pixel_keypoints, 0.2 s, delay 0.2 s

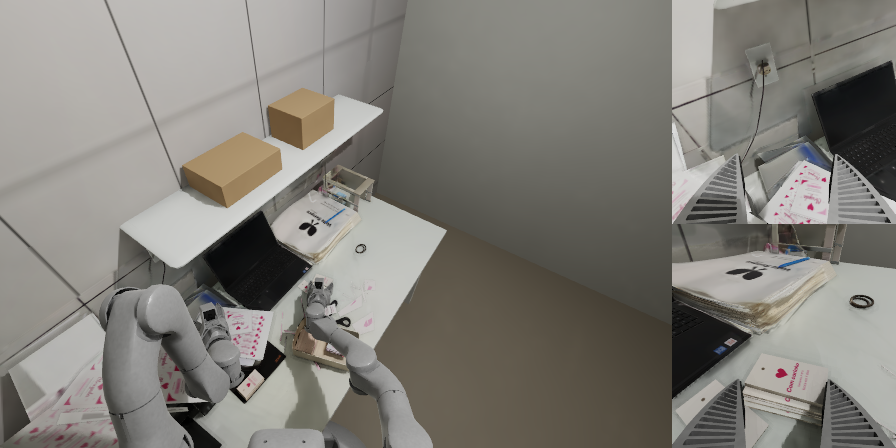R -70 286 1520, 4 -20 98, 100 7 -2, 89. L -449 293 1064, -54 -17 82, 84 -20 51, 99. Camera 1311, 3 -70 -72

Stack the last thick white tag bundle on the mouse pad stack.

R483603494476586494495589494 L374654500385621502345641497
